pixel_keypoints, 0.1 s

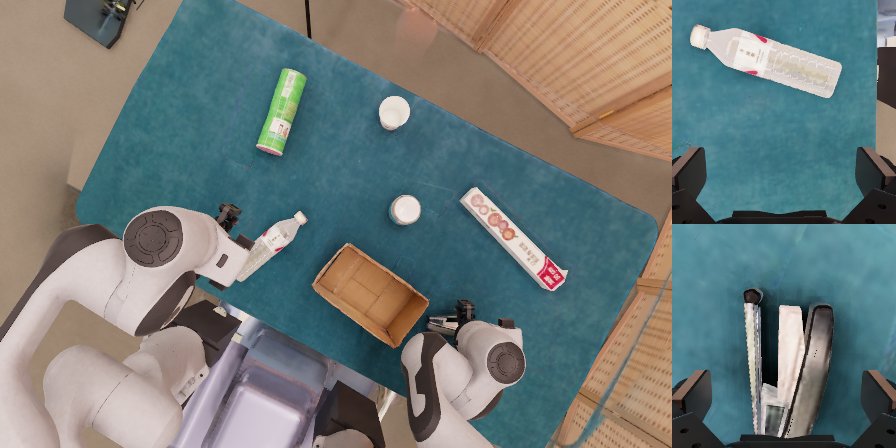R 295 252 1128, 1 4 100, -1 100 -4, 85. L -220 33 888, 0 5 100, -53 84 -4, 85. Camera 1196, 0 -4 -100

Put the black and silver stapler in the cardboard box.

R635668507621621506621686506
